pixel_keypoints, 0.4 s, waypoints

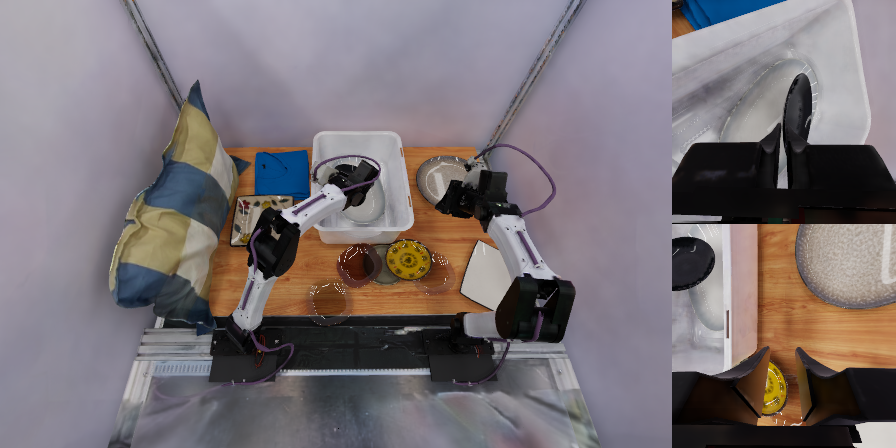R 334 -55 959, -24 -28 93, 95 13 28, 35. L 28 -137 1039, -30 -38 87, 45 -86 -22, 4. Camera 963, 1 -51 -86

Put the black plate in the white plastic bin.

R637527497601502484615510498 L520446565507433561505439558
